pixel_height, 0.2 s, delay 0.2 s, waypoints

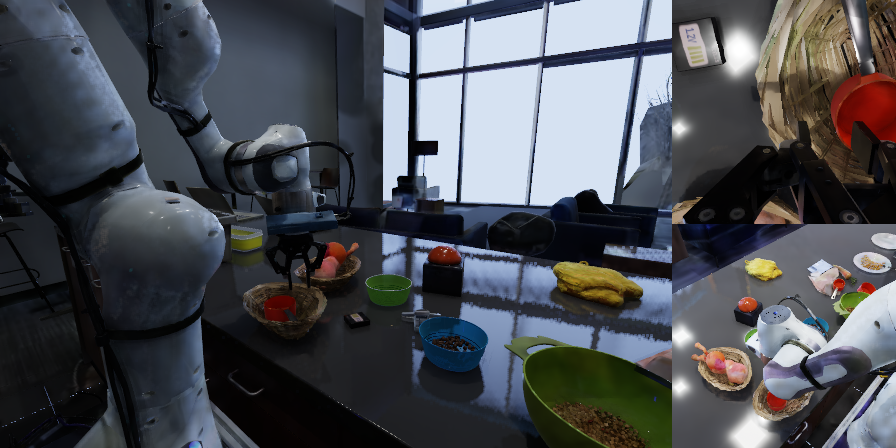R -91 285 701, 3 100 3, -98 3 -20, 38. Camera 370, 0 21 98, 100 2 0

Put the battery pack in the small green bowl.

R323280095500562503518
